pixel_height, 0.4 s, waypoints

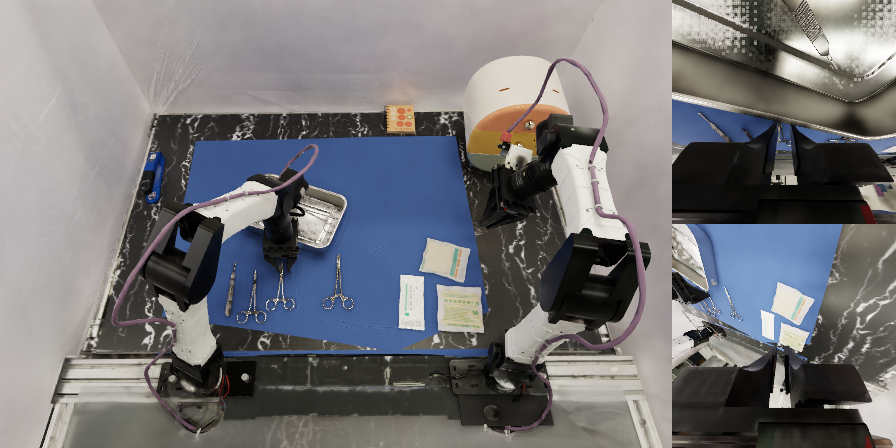R 301 773 458, -42 89 15, 91 42 1, 13. L -141 923 428, -1 100 -1, 100 1 0, 18. Camera 944, -2 86 50, 100 2 0

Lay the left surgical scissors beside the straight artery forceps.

R488220171500500500499 L283245087500485500500
